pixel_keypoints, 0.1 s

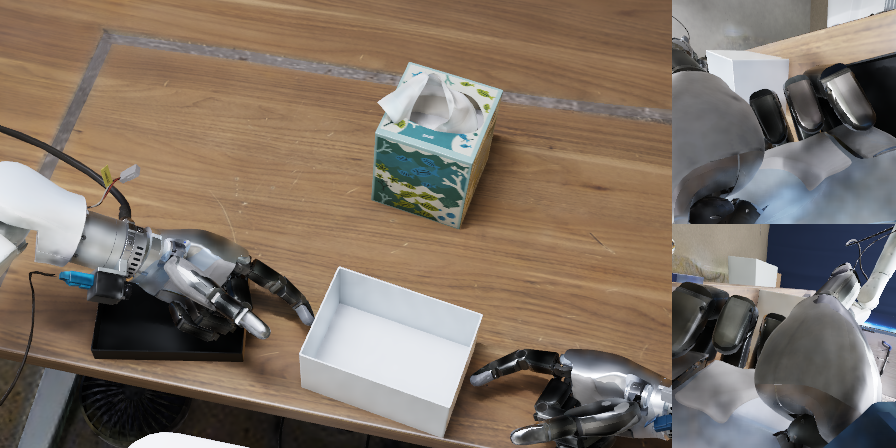R 162 189 1012, -92 37 -11, 24 32 -92, 95, tips -32 -116 241, -31 -228 239, -3 -143 149, 20 -140 146, 38 -145 136. L -62 108 1047, 70 66 -28, 36 0 93, 95, tips -32 112 242, -35 223 241, -4 148 149, 15 150 144, 34 154 132. Camera 1017, 0 -55 -84

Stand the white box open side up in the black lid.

R765713500633742499679829499 L369549495471661495424677494
